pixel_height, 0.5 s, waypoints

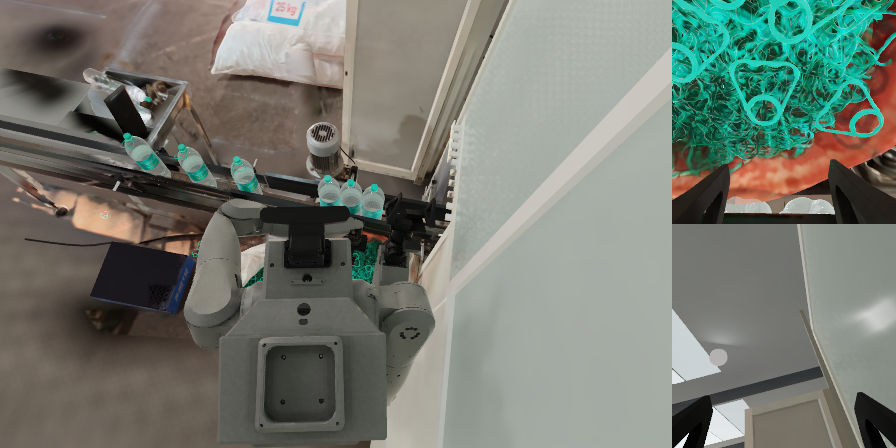R 222 783 485, 16 -94 30, 99 16 -4, 89. L 87 1377 607, 2 100 4, -98 1 21, 61. Camera 1488, 1 89 47, 100 -1 0

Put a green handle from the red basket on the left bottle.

R416200704500500500500 L354250095499501500499
